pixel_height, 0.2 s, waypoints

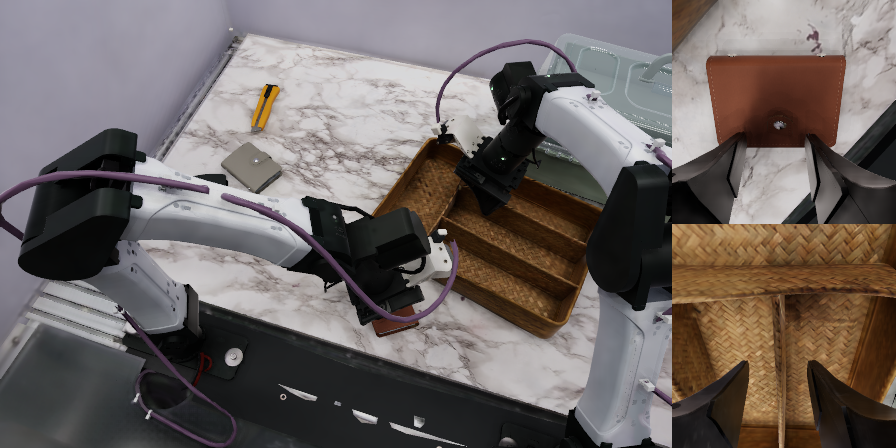R 272 653 451, -21 97 9, 54 4 84, 46. L 63 666 266, 46 88 13, 27 0 -96, 46. Camera 714, -1 85 52, 100 1 0

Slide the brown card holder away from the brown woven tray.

R487201049502501501499 L379299042499500498500
